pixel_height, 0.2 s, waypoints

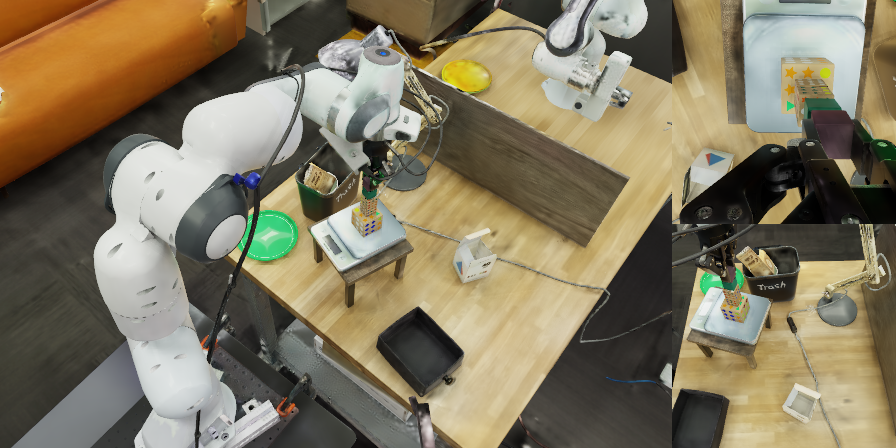R 75 961 837, -2 100 0, -53 -1 85, 25. Camera 1295, 0 80 60, 100 0 0

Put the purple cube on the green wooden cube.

R371174354499502498530
